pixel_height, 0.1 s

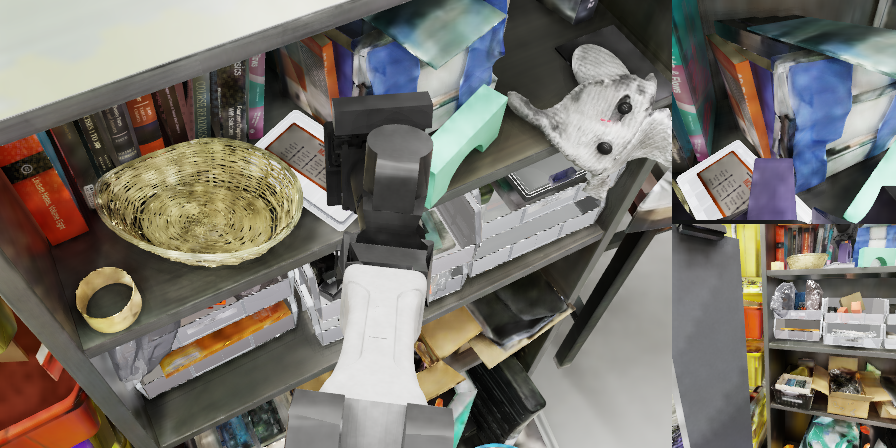R 34 671 500, -10 33 94, 99 1 10, 52. Camera 1134, 0 85 53, 100 0 0

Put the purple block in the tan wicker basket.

R360163463500499500458
